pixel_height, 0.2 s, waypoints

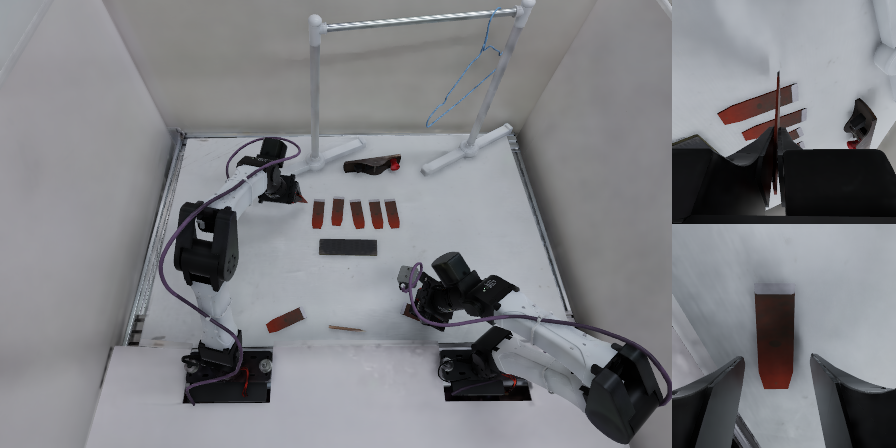R 228 938 289, -46 87 17, 36 1 93, 55. L -111 892 602, 10 93 36, 13 -37 92, 2. Camera 978, 0 87 50, 100 0 0

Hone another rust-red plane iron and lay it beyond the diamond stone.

R424313030500502502501 L295193084501486508498
